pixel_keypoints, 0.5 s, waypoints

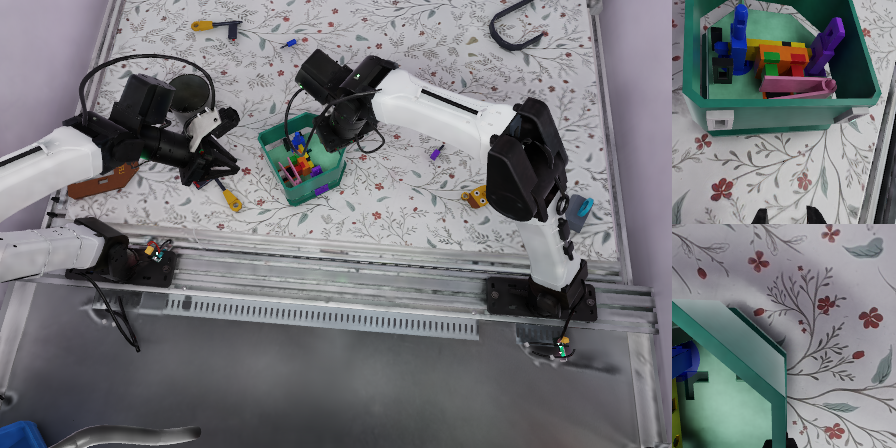R 5 -171 874, -14 8 99, 88 -45 16, 5. L -195 -109 826, 73 16 67, 33 77 -55, 18. Camera 854, 1 -31 -95

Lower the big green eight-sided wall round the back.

R513346509500378508508372507 L333386500398422501394404498
